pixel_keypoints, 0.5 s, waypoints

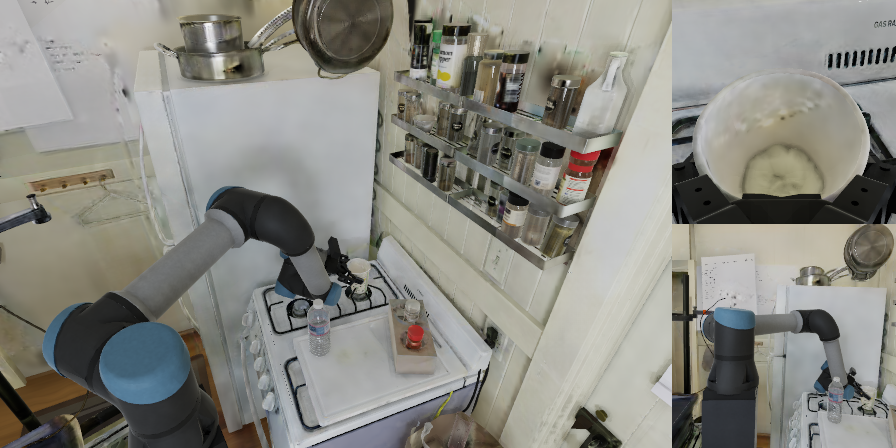R 83 182 1381, 85 35 38, 15 54 -83, 80. Camera 999, 0 -84 -54

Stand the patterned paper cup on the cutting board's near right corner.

R494501410521508414526533408
